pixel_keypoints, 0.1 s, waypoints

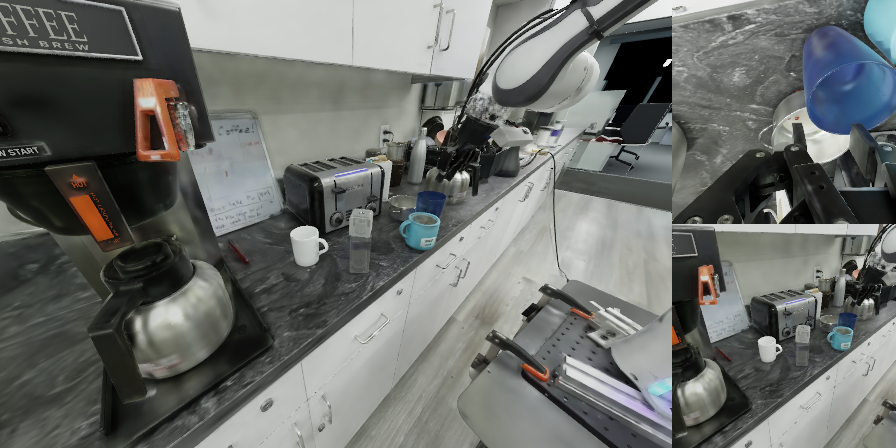R 320 -137 640, -22 70 68, -85 20 -48, 38. Camera 368, -2 -87 -49

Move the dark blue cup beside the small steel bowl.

R628397544609448538598452540
